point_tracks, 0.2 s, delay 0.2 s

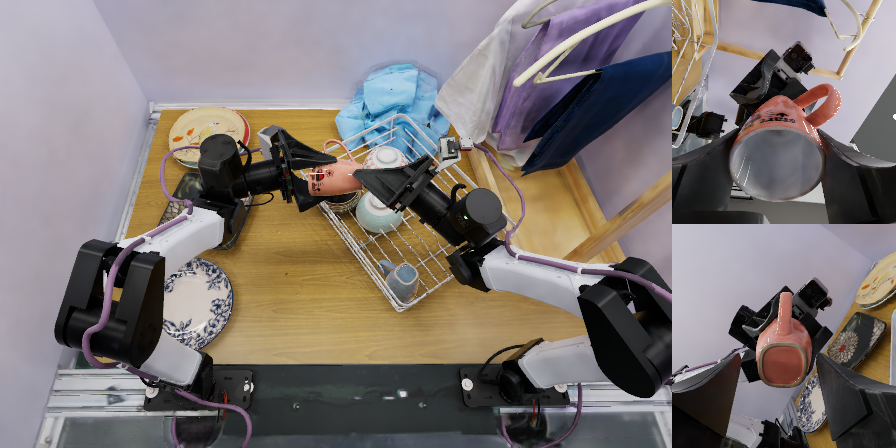R 50 -85 699, -74 -67 8, 12 -2 99, 69. L -11 -88 717, 96 -24 16, -6 -71 -70, 67. Camera 853, 0 -49 -87
0: (417.9, 221.3, 0.690)
1: (363.8, 172.0, 0.655)
2: (366.5, 177.4, 0.744)
10: (262.9, 190.1, 0.698)
11: (327.9, 154.0, 0.686)
12: (331.6, 193.2, 0.748)

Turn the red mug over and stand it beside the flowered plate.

0: (450.1, 230.4, 0.675)
1: (385.1, 191.1, 0.659)
2: (393.9, 192.9, 0.745)
10: (252.6, 192.8, 0.687)
11: (322.5, 176.0, 0.699)
12: (320.3, 194.5, 0.734)
